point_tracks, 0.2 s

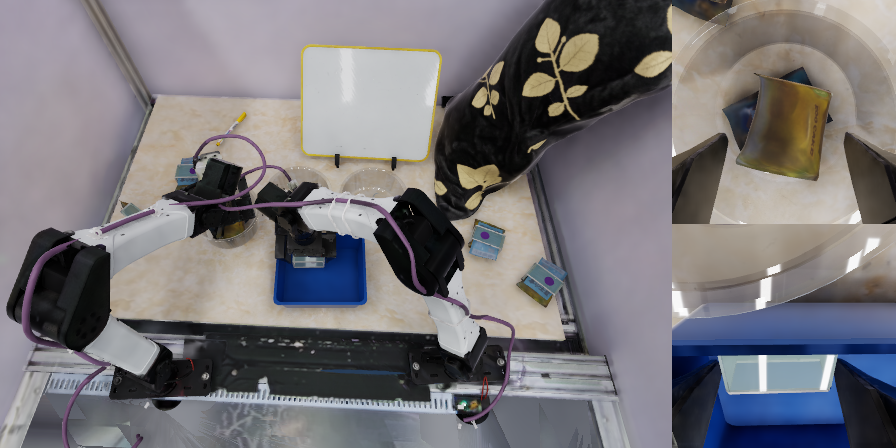R -67 77 910, 2 26 97, 100 -2 -1, 84. L -264 -25 919, -20 -19 96, 96 -25 15, 87. Camera 864, 0 -49 -87
0: (302.8, 246.1, 0.794)
1: (285.8, 256.8, 0.911)
2: (329.8, 256.2, 0.910)
10: (221.0, 223.2, 0.804)
11: (247.6, 208.3, 0.927)
12: (202.8, 219.2, 0.911)

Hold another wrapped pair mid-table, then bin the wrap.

0: (302.9, 245.9, 0.792)
1: (284.9, 256.6, 0.909)
2: (330.5, 255.7, 0.908)
10: (217.9, 220.8, 0.780)
11: (245.7, 205.9, 0.903)
12: (199.4, 217.0, 0.887)
